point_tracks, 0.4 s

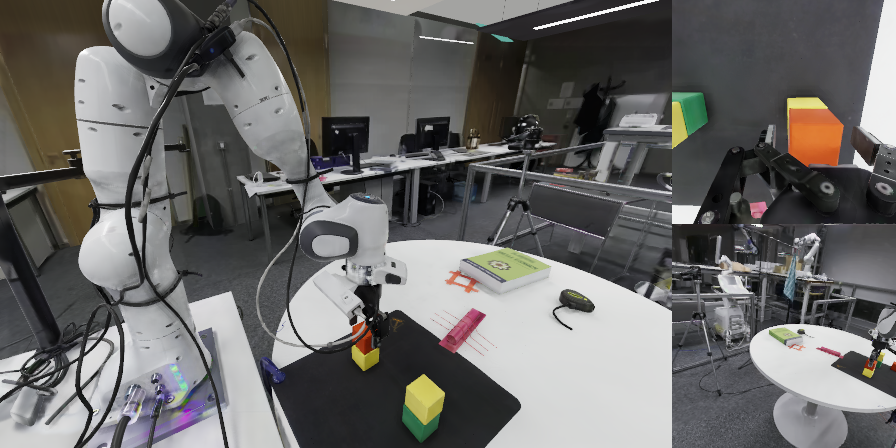R 67 267 655, 1 94 35, -53 -29 79, 84. Camera 575, -3 -93 -37
0: (365.2, 292.9, 0.612)
1: (377.9, 349.4, 0.614)
2: (351.4, 322.6, 0.696)

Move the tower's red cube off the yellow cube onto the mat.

0: (369.1, 295.0, 0.614)
1: (373.6, 342.1, 0.642)
2: (362.3, 330.7, 0.676)
